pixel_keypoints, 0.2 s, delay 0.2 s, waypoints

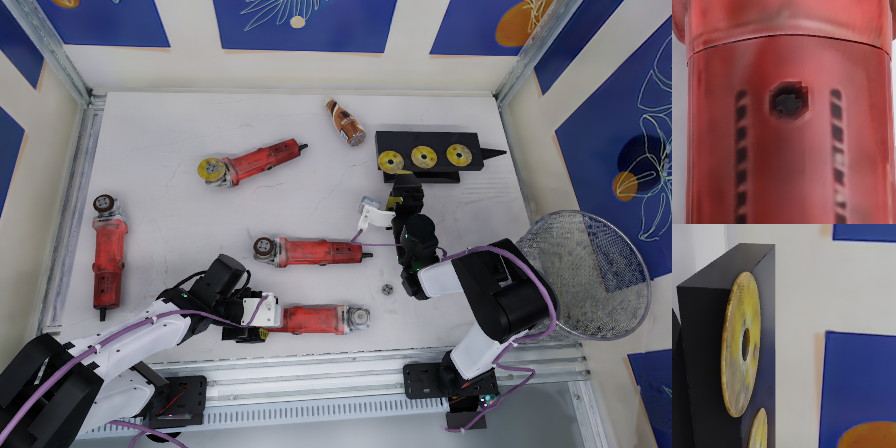R 142 -90 931, -8 -86 51, 7 -52 -85, 80. L -155 209 878, 53 33 78, 1 92 -40, 49. Camera 925, 9 -39 -91

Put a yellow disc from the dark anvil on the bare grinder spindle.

R565497532553453532561414538 L388629500429652509429634490
